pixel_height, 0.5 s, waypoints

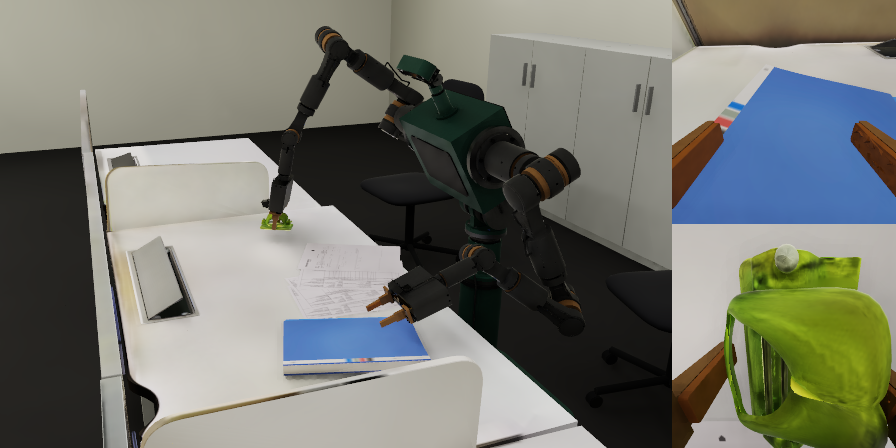R -192 753 2075, -18 98 0, 12 2 99, 59. L 95 714 1368, -88 35 -31, -33 1 94, 72. Camera 812, 0 34 94, 100 0 0

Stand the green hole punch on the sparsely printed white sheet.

R325237057498498500494 L379314098500500500499
